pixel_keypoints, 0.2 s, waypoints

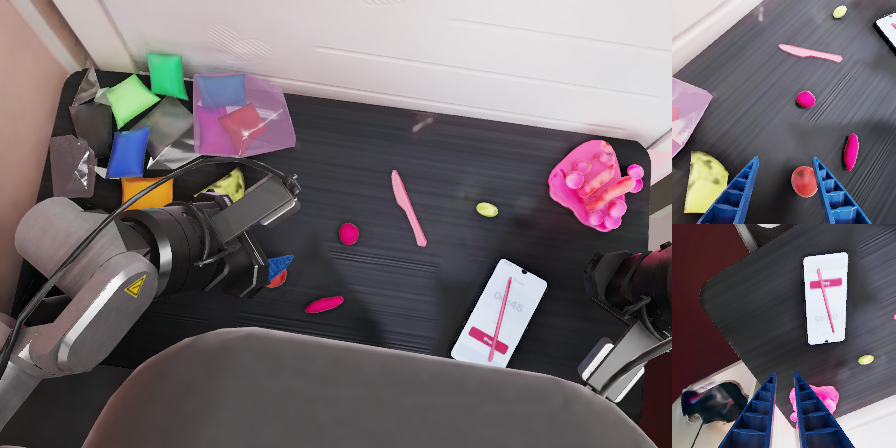R 295 84 809, -3 18 98, -82 -57 8, 16. L -76 19 894, 51 -8 85, 53 81 -24, 53. Camera 941, 0 -21 -98

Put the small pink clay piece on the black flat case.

R825602500790634500757601500 L408507511486555503464468507
